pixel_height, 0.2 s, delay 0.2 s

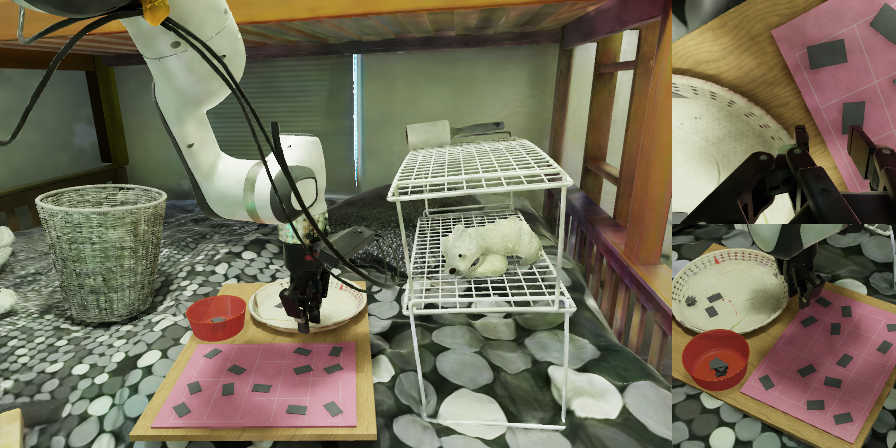R -67 422 759, 0 100 0, -48 0 -88, 36. Camera 488, -1 29 96, 100 4 0

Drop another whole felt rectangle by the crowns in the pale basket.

R304340043501496499501
